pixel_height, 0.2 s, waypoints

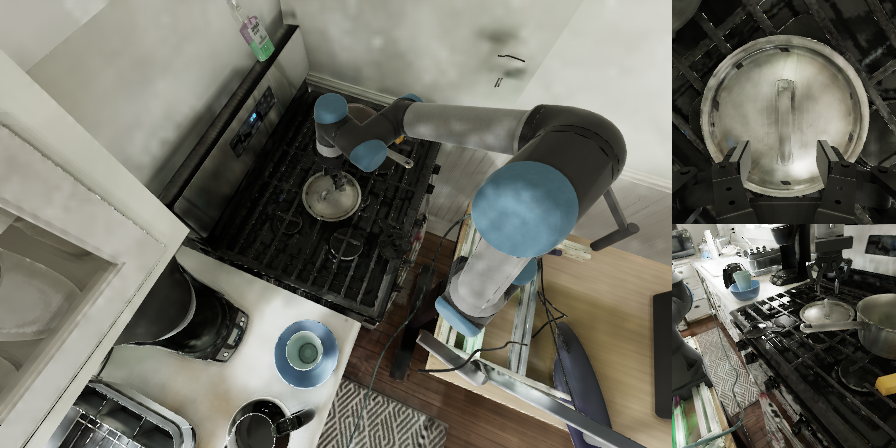R -13 833 546, 0 100 0, 50 0 -86, 50. Camera 967, 0 90 43, 100 0 0

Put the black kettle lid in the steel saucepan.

R334180134501508500501
